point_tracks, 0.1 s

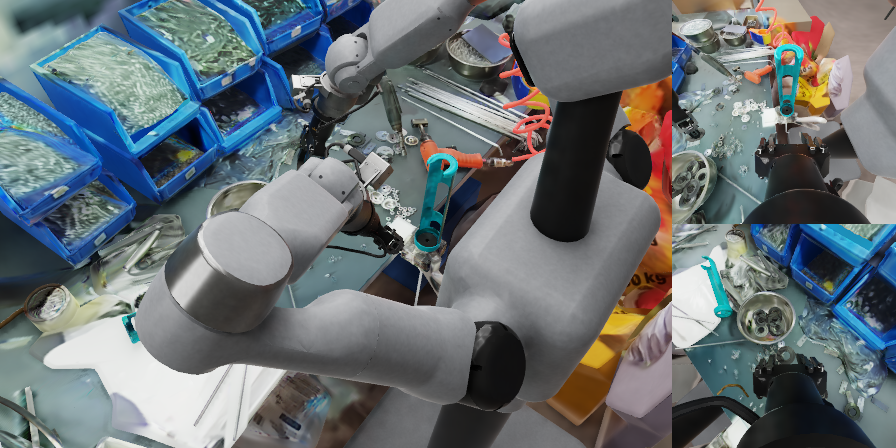R -77 -109 1258, -35 64 69, -16 -76 62, 46. L 100 30 1072, 39 25 88, 68 57 -46, 54. Camera 1016, 0 -63 -78
0: (318.9, 133.3, 1.176)
1: (302.7, 185.2, 1.238)
2: (298.9, 163.6, 1.279)
10: (367.3, 223.5, 0.966)
11: (404.1, 251.7, 1.055)
12: (375.5, 228.5, 1.089)

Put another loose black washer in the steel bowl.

0: (292.8, 140.9, 1.161)
1: (274.2, 189.8, 1.225)
2: (271.8, 173.3, 1.256)
10: (367.2, 223.6, 0.966)
11: (404.0, 251.9, 1.055)
12: (375.3, 228.5, 1.089)
